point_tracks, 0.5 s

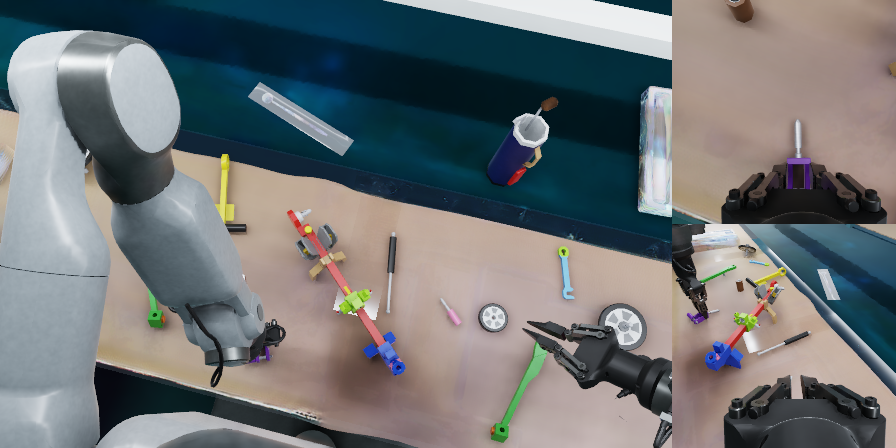R 295 158 878, -65 -26 72, 58 -78 24, 14. L -134 208 1030, 2 27 96, 99 -15 2, 24. Camera 1060, 0 -29 -96
0: (608.8, 362.7, 0.792)
1: (525.4, 337.4, 0.874)
2: (536.5, 319.2, 0.882)
10: (249.7, 335.6, 0.914)
11: (273.1, 339.1, 1.030)
12: (248.4, 342.9, 1.029)

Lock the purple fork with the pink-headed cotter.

0: (608.9, 362.6, 0.792)
1: (525.6, 337.1, 0.874)
2: (536.4, 319.5, 0.882)
10: (260.9, 327.2, 0.855)
11: (281.3, 333.8, 0.970)
12: (261.9, 337.2, 0.969)
